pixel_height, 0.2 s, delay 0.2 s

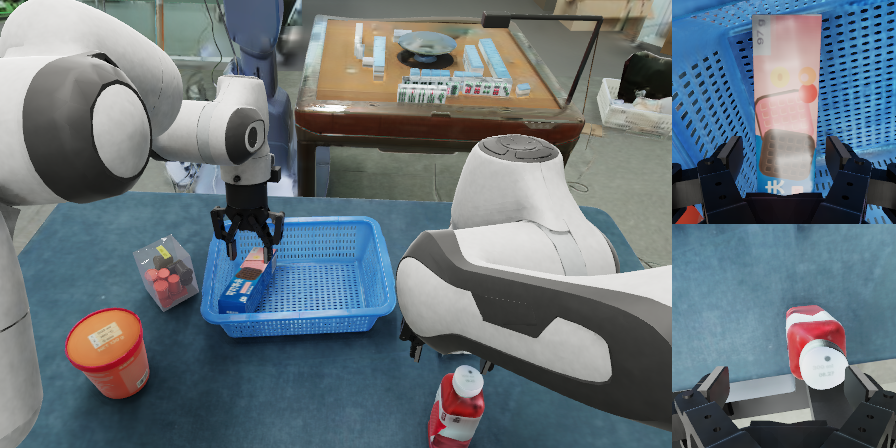R 161 559 366, -2 100 -2, 98 1 -19, 80. L -156 662 663, -1 96 -30, 99 -3 -15, 58. Camera 771, 1 66 75, 100 -2 0

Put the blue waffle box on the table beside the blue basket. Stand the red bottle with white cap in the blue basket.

R466364209501495499501 L250254109500500500501
